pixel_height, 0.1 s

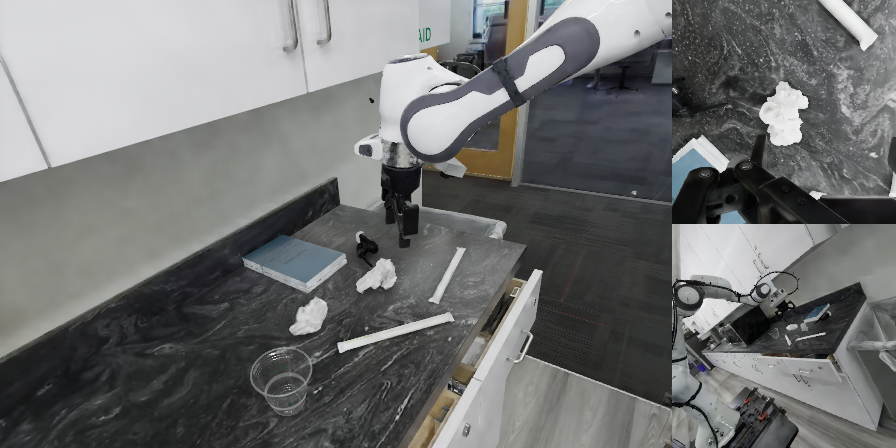R 83 409 732, -8 99 9, 18 10 -98, 87. Camera 562, -5 45 89, 99 11 0

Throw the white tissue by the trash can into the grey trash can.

R381243126500494504501
